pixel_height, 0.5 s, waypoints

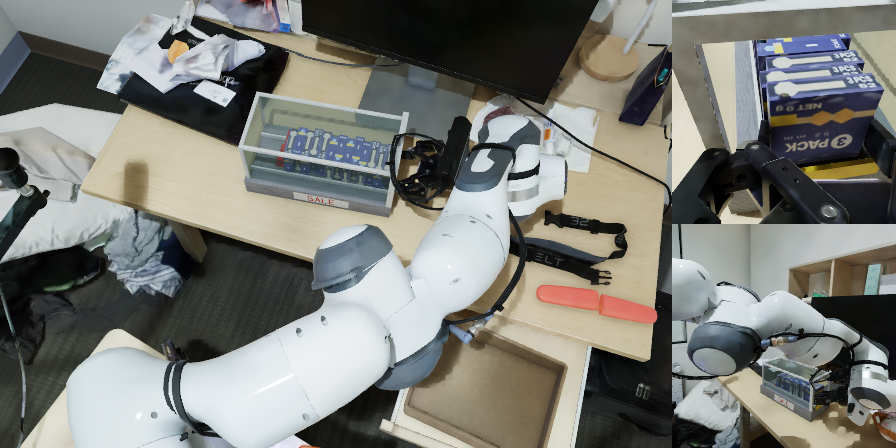R 116 1043 622, -85 43 31, 35 1 94, 70. Camera 1122, 0 90 43, 100 0 0

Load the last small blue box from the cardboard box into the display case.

R393170072502502501499
